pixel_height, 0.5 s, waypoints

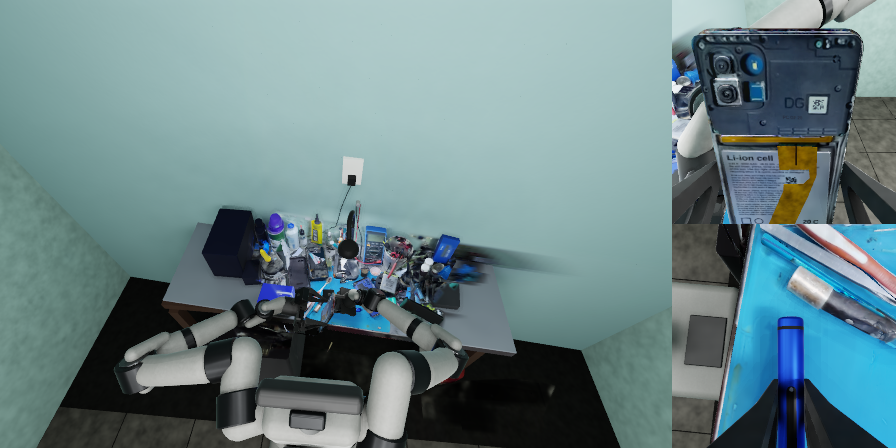R 29 1169 506, -51 86 -1, -2 0 100, 15. L -12 963 407, 97 23 -7, -7 -1 -100, 75. Camera 1203, 2 78 63, 100 -3 0

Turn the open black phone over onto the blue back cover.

R336311016500500499485 L324312241501500500488
